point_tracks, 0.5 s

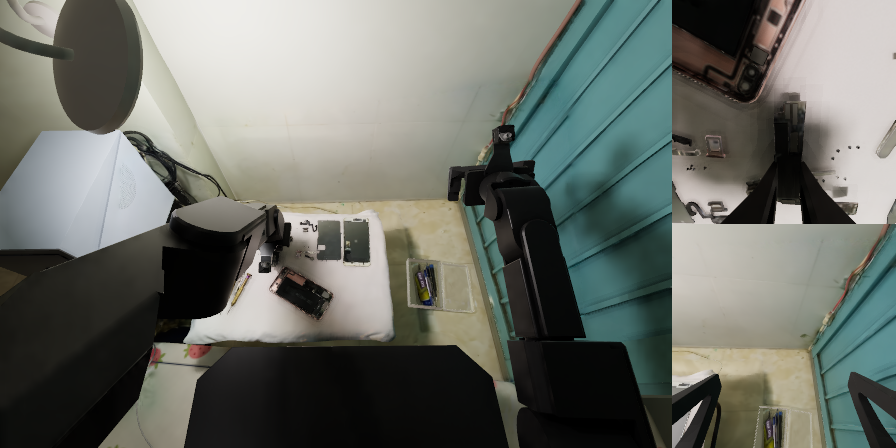R 287 -106 602, 7 -47 88, 99 -7 -11, 99. L -166 67 827, 0 48 88, -100 -2 1, 15. Base. Camera 780, 0 -49 -87
0: (503.5, 193.9, 0.496)
1: (447.7, 174.1, 0.609)
2: (509.6, 169.0, 0.595)
10: (267.4, 227.5, 0.721)
11: (269.7, 247.9, 0.827)
12: (282.5, 248.2, 0.826)
base: (0.000, 0.000, 0.000)

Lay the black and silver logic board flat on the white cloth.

0: (503.2, 193.4, 0.498)
1: (447.6, 173.5, 0.610)
2: (509.3, 168.4, 0.596)
10: (268.2, 229.3, 0.730)
11: (271.5, 249.2, 0.835)
12: (282.1, 249.4, 0.835)
